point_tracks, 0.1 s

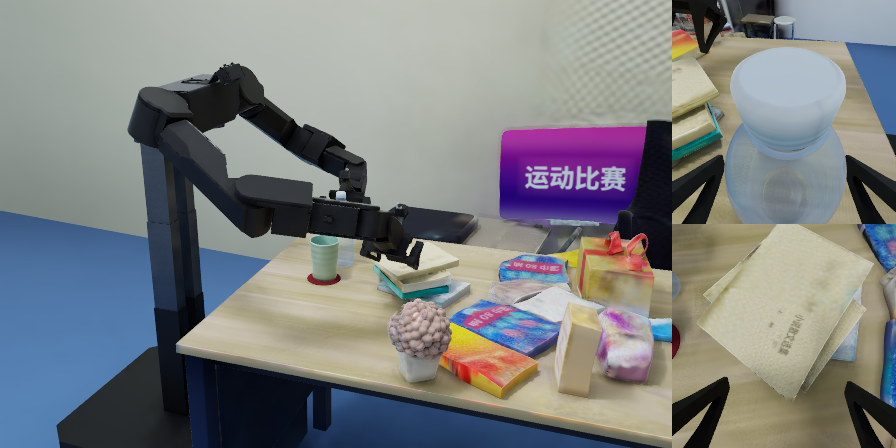R 150 92 1780, 31 56 77, 87 17 -47, 99. L 15 -8 2037, -22 71 -67, -97 -8 23, 100. Camera 820, 0 -94 -34
0: (384.7, 234.6, 1.688)
1: (375.7, 256.8, 1.808)
2: (419.7, 266.1, 1.752)
10: (350.0, 192.0, 2.117)
11: (320.6, 219.5, 2.050)
12: (362.1, 222.9, 2.023)

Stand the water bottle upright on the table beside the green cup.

0: (384.7, 234.7, 1.688)
1: (375.5, 256.8, 1.809)
2: (419.9, 266.3, 1.752)
10: (350.8, 190.5, 2.120)
11: (321.5, 217.9, 2.054)
12: (363.1, 221.2, 2.026)
